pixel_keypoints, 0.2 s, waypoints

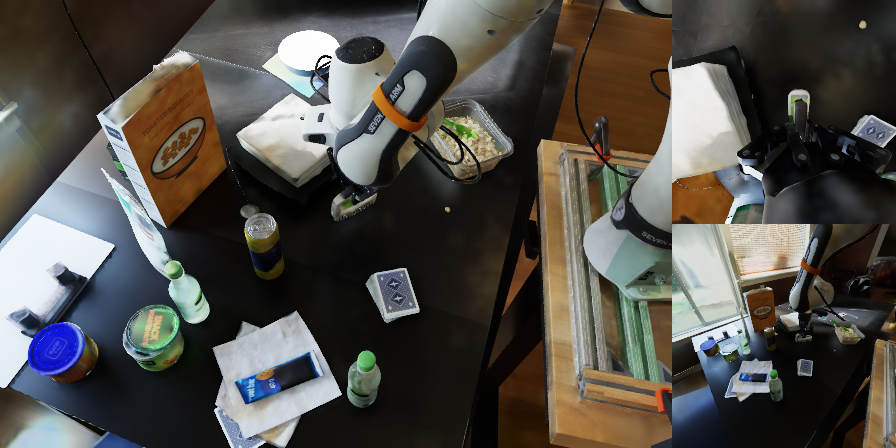R 33 -58 997, 0 54 84, 61 67 -43, 20. Camera 856, 0 -56 -83

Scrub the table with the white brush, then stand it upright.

R508402506504457500511466508
